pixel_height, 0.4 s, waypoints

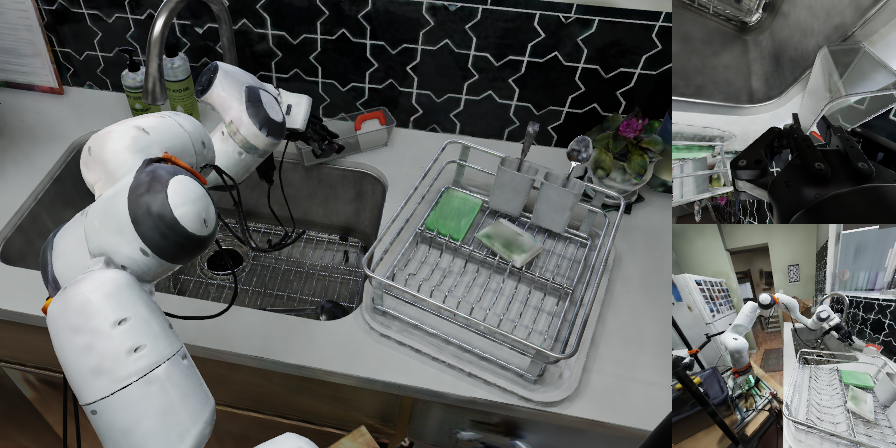R -3 791 964, 63 69 35, -34 -16 93, 30. Camera 848, 0 73 68, 100 0 0

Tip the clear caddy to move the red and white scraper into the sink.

R335142059500500500499
